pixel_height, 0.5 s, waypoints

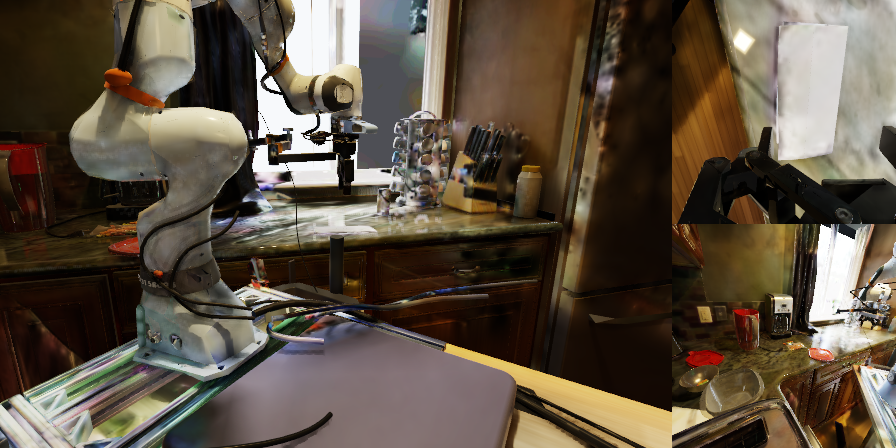R 26 178 1061, -2 100 2, -14 -2 99, 83. Camera 295, 0 25 97, 100 0 0

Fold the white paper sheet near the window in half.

R347192117498501498501
